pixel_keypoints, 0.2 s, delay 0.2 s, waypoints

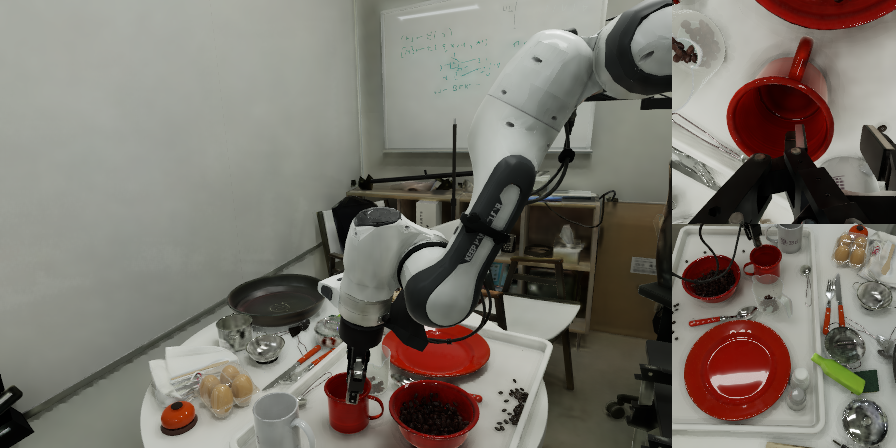R 29 297 803, -10 91 40, -4 39 -92, 45. Camera 607, -5 -96 -26

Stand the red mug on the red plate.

R521685515513745511511782518
